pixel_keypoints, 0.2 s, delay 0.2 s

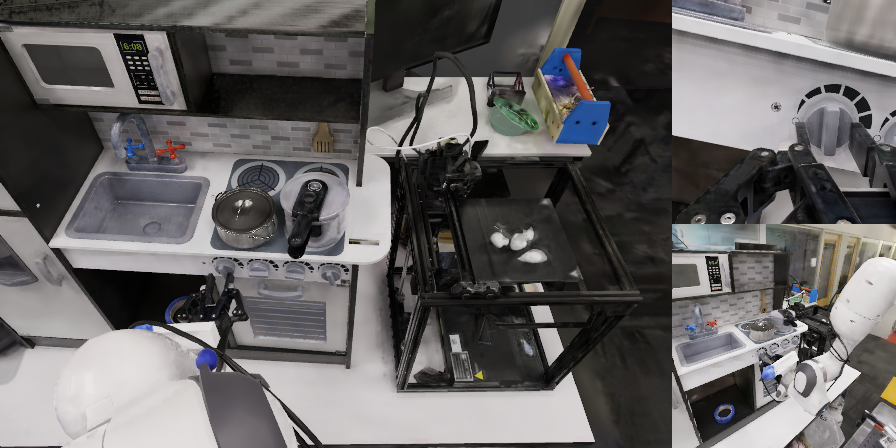R -228 110 928, 4 -77 64, 98 -9 -17, 35. Camera 1249, 1 -64 -77

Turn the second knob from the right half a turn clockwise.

R372665501375584500398581501
